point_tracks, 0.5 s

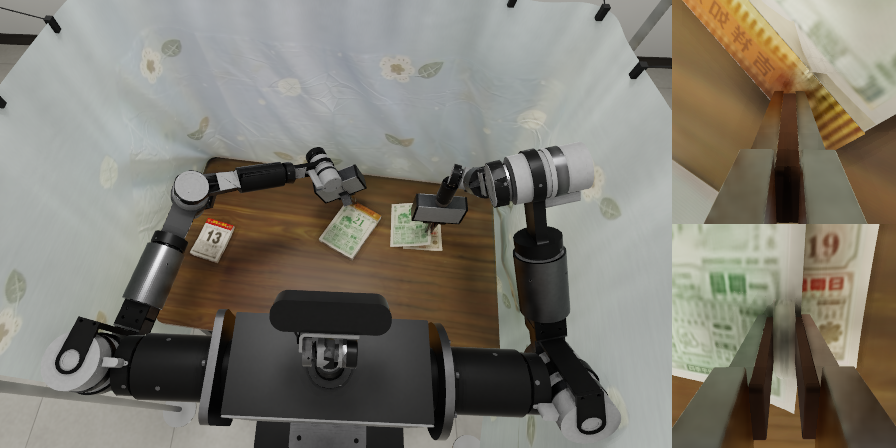R 292 15 1258, -1 47 88, 100 8 -3, 8. L 58 -77 1328, 38 35 85, -91 32 27, 0. Camera 1182, 1 -45 -89
0: (438.2, 209.6, 1.152)
1: (424.6, 228.4, 1.259)
2: (433.6, 229.1, 1.258)
10: (340.0, 184.9, 1.225)
11: (350.7, 201.8, 1.331)
12: (356.3, 199.8, 1.325)

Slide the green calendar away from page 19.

0: (441.7, 208.1, 1.153)
1: (429.0, 226.8, 1.260)
2: (435.4, 227.3, 1.260)
10: (340.0, 184.9, 1.225)
11: (350.7, 201.9, 1.331)
12: (356.2, 199.8, 1.325)
